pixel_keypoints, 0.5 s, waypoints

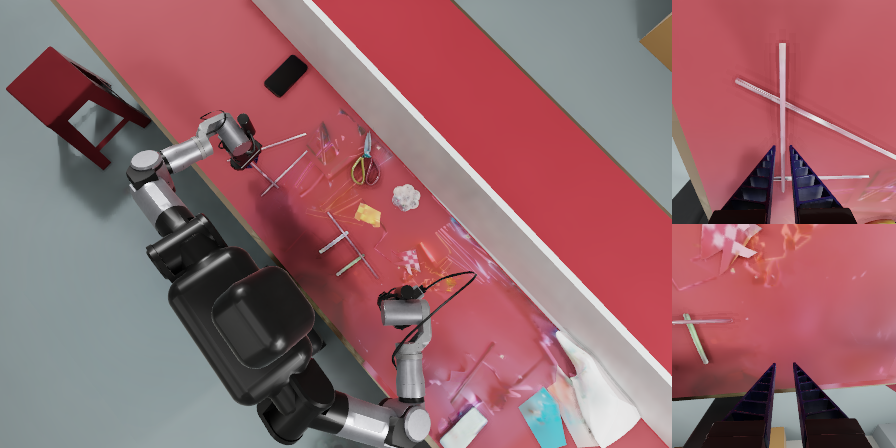R 172 288 1369, 1 15 99, 60 79 -12, 26. L -303 -219 1516, 0 15 99, 68 -72 11, 22. Camera 1498, 0 -15 -99

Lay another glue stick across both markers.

R557634500549624500555637500 L411397509420409508416414509
